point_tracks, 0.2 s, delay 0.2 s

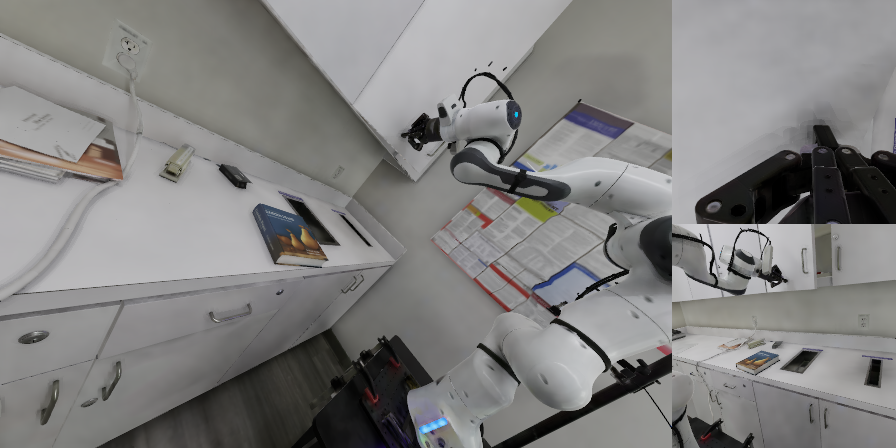R 265 -338 806, -51 -20 83, -20 97 11, 1. Camera 356, 60 -74 -29
0: (433.4, 130.3, 0.706)
1: (405.9, 132.8, 0.805)
2: (404.6, 138.3, 0.807)

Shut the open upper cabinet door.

0: (420.8, 125.8, 0.748)
1: (396.3, 128.2, 0.847)
2: (395.1, 133.4, 0.850)
